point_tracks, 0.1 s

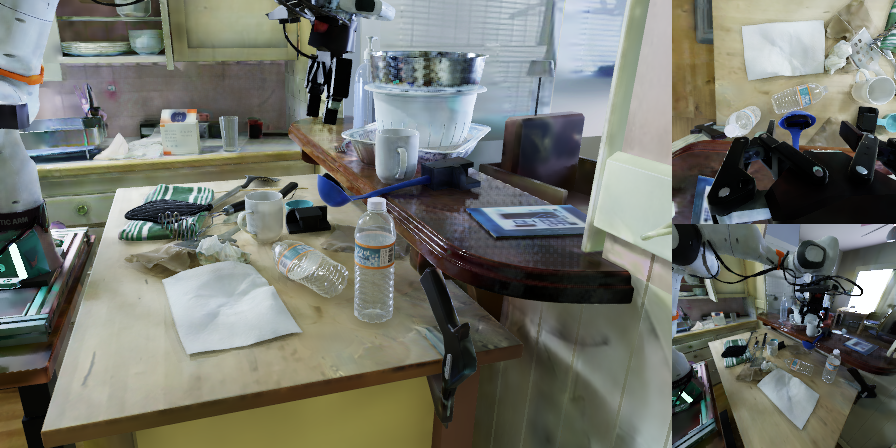R -27 -172 889, -17 95 27, -34 -31 89, 88. Camera 440, 0 -94 -34
0: (331.4, 46.6, 0.856)
1: (330.1, 126.0, 0.841)
2: (310.2, 116.8, 0.937)

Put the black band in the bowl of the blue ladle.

0: (331.0, 46.5, 0.857)
1: (330.1, 126.3, 0.843)
2: (310.2, 116.4, 0.939)
